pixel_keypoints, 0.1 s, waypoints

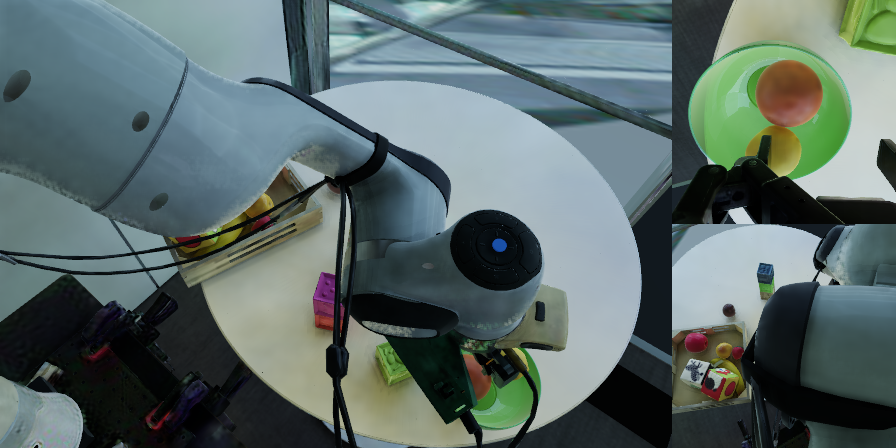R 193 174 643, 20 46 86, -51 -70 50, 78. Camera 758, 0 -59 -81

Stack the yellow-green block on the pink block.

R595621508607712501573628502
